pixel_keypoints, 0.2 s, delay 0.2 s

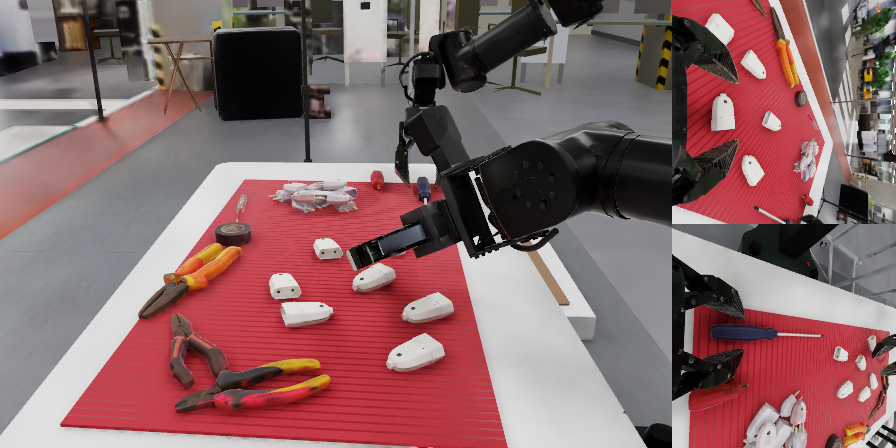R 173 -77 1246, -6 94 -32, -100 -3 8, 49. L 44 42 849, -57 29 77, 74 -24 63, 86. Camera 395, 0 -93 -36

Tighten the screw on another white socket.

R587364498592444500581444497 L591509500559529502503563499
